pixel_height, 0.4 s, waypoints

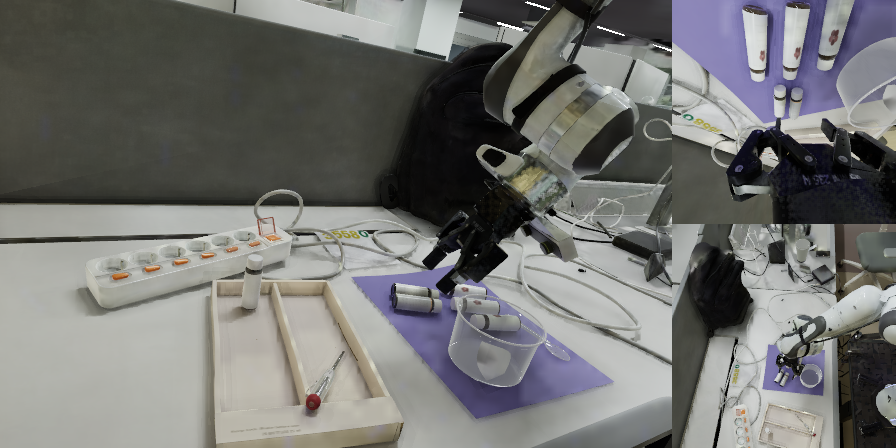R 206 280 580, -52 85 -5, 7 -1 -100, 73. Camera 350, 6 36 93, 98 -18 0

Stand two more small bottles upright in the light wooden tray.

R424279052501504498501
